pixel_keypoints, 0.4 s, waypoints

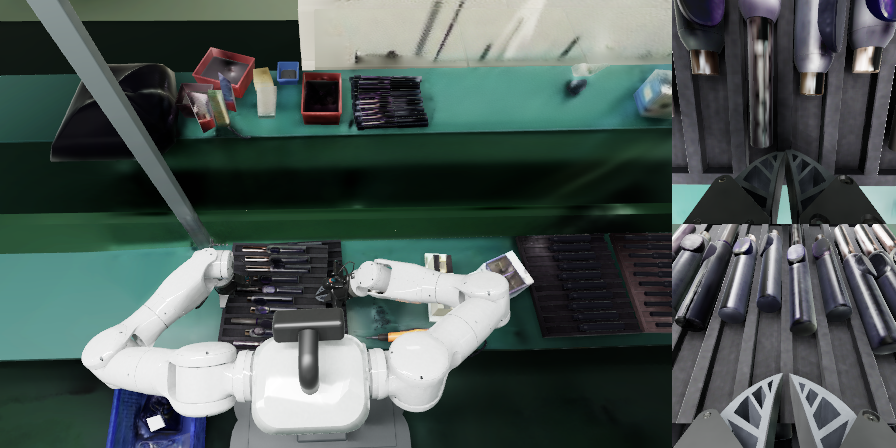R -51 237 1342, -70 32 64, 2 -89 46, 6. L -341 229 1341, -2 46 89, -2 89 -46, 6. Camera 1381, 2 -46 -89

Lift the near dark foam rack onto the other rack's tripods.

R515589508490605509490599506 L394582503401604504403597501
